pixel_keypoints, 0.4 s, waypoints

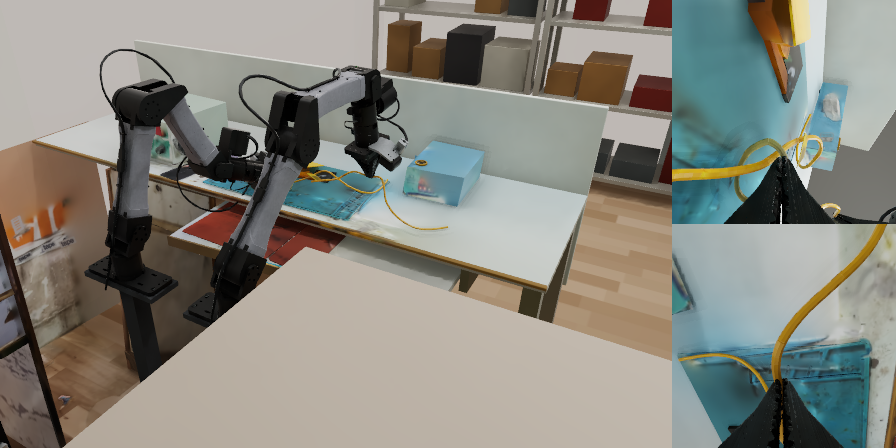R 83 -126 1399, 11 78 61, -63 53 -56, 4. L -126 -126 1522, 80 8 59, 30 -91 -28, 2. Camera 724, 0 -87 -49

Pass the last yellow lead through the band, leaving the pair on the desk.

R525378527528440521524444524 L414421500455426501453434499
